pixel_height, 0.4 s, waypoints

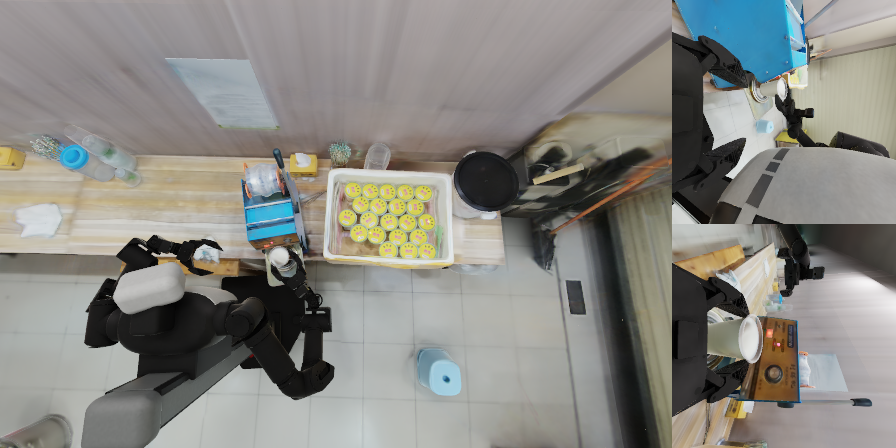R -265 1185 124, -63 0 78, 78 0 63, 77. L -503 1142 91, 90 31 -30, -32 0 -95, 92. Camera 1456, -1 98 22, 100 1 0

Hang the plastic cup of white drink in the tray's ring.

R280257247500500500497 L220262314500500500499
